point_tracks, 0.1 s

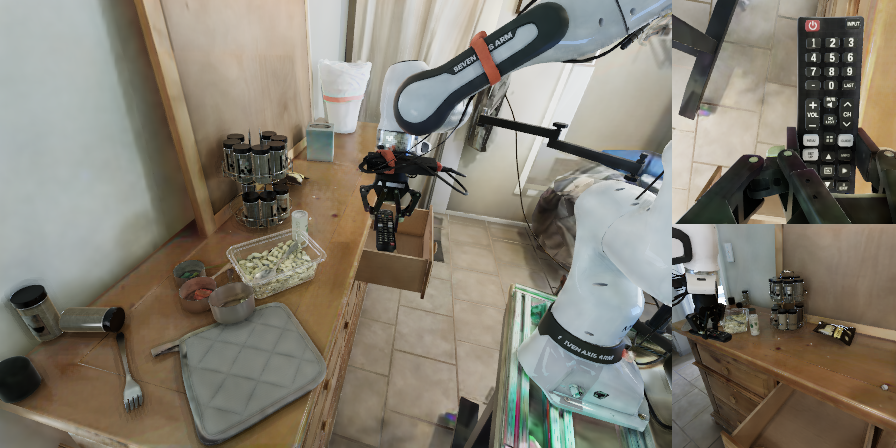R 116 5 765, -7 94 34, -99 -10 6, 43. Camera 505, 5 -85 -53
0: (392.1, 175.6, 0.724)
1: (398.9, 227.4, 0.763)
2: (372.2, 224.8, 0.767)

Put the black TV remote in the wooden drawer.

0: (395.7, 171.9, 0.762)
1: (395.1, 220.3, 0.804)
2: (386.0, 220.0, 0.803)
